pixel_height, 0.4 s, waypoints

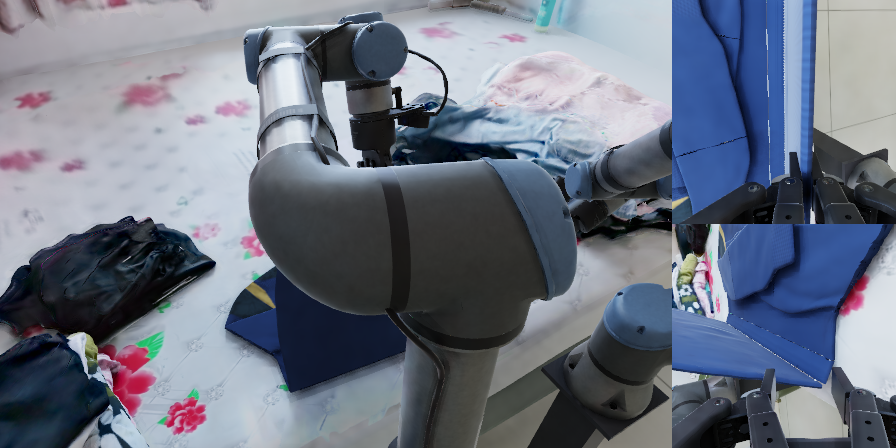R 428 756 770, -78 51 -36, 47 86 21, 43. L 84 556 677, 15 92 -37, 36 -40 -84, 7. Camera 866, 0 66 75, 100 0 0

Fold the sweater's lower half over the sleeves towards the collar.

R531253110500500500499 L376205301492500496493
